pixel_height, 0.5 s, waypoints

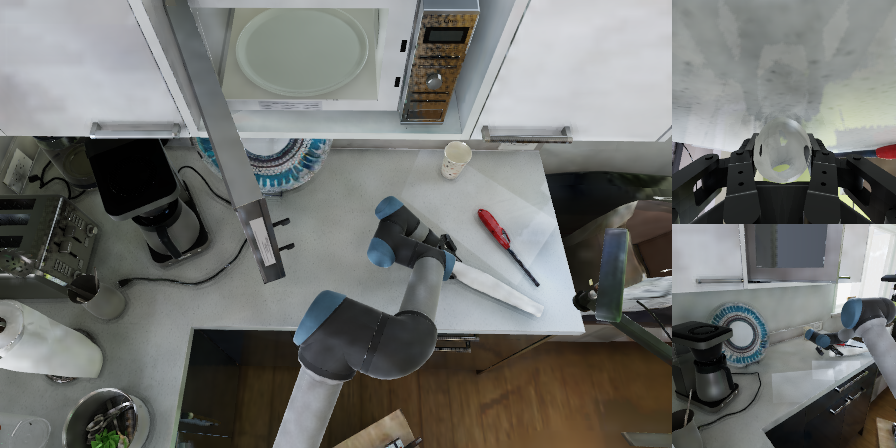R 354 1197 468, 73 55 -41, 49 0 87, 39. Camera 1220, 0 89 46, 100 0 0

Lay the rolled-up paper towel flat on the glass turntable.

R454269021499499500461
